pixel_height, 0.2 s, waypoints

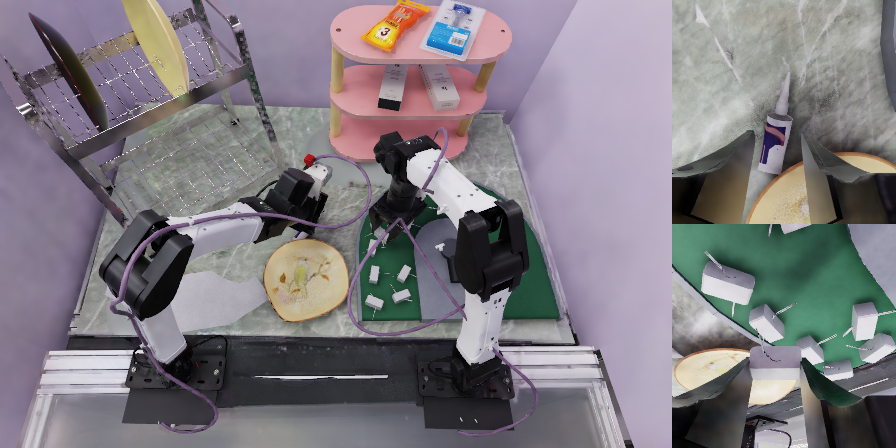R 134 864 477, 0 100 -2, 73 -2 -69, 38. L -43 892 536, 36 70 62, 87 -1 -49, 40. Camera 962, 2 87 50, 100 -3 0

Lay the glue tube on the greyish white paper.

R384232099500500500462 L309219052501500500501
